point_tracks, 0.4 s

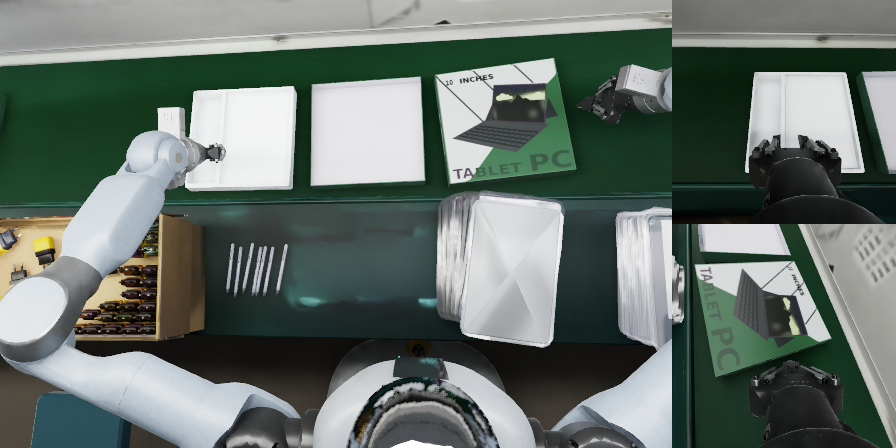R 529 -256 1149, -22 -10 97, 22 -98 -5, 0. L -278 -168 1234, 14 -16 98, 99 0 -14, 34. Camera 1192, -14 -23 -96
0: (620.9, 98.7, 1.032)
1: (578.8, 110.6, 1.149)
2: (581.0, 101.6, 1.148)
10: (196.2, 153.5, 1.117)
11: (227.9, 151.7, 1.230)
12: (205.8, 152.2, 1.238)

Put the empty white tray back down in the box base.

0: (620.9, 98.7, 1.032)
1: (578.7, 110.6, 1.149)
2: (580.9, 101.5, 1.148)
10: (192.6, 148.5, 1.120)
11: (224.4, 147.1, 1.233)
12: (202.2, 147.7, 1.241)
